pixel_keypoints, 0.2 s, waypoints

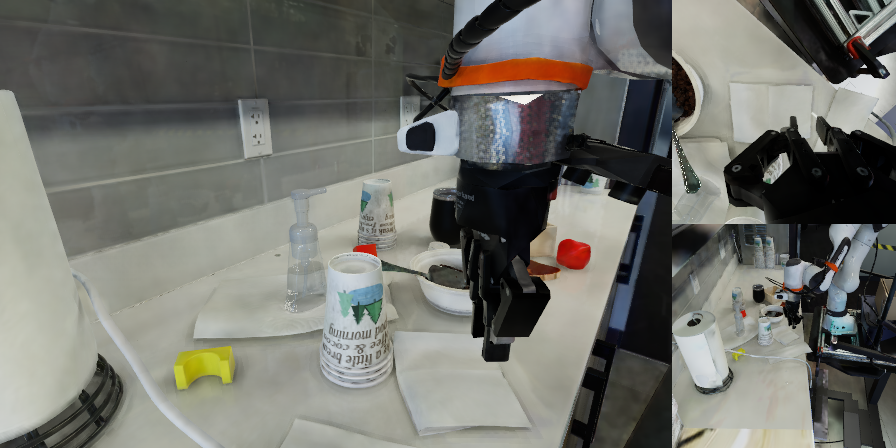R 145 106 347, 5 94 33, -5 33 -94, 32. Camera 308, -4 -95 -31

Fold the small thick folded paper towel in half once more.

R656488490635646493655700478
